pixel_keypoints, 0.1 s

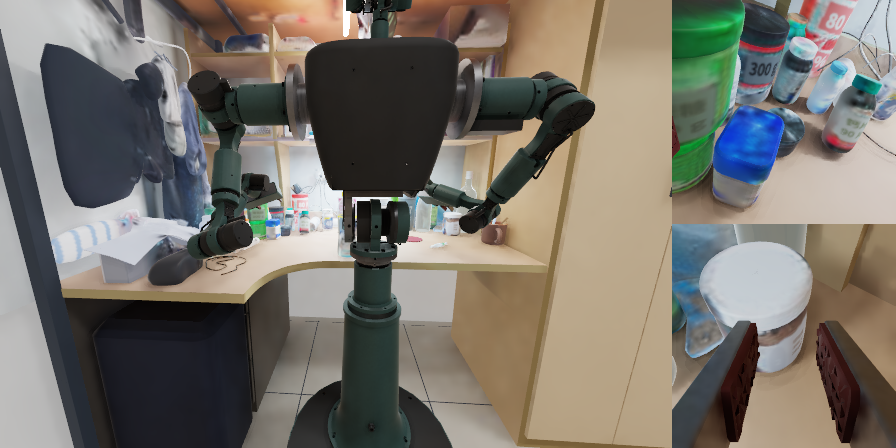R 514 -71 1162, 68 43 60, 59 16 -79, 23. L -282 -88 1076, 8 17 98, 94 -33 -2, 86. Camera 304, 0 -98 -20

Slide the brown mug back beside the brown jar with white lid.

R600458500608476495615478505 L423458500446464500422476500
